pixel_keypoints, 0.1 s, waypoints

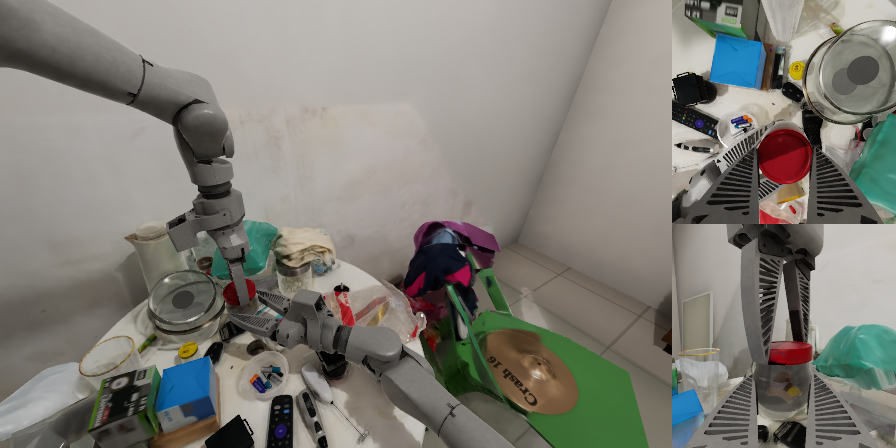R -218 194 648, -93 -18 32, 37 -46 81, 69. L -223 149 626, 1 86 50, -52 -43 74, 70. Base. Camera 642, -1 -87 -50

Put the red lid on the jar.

R453643501403632527416610476 L394534502402589479407608528 B500500500
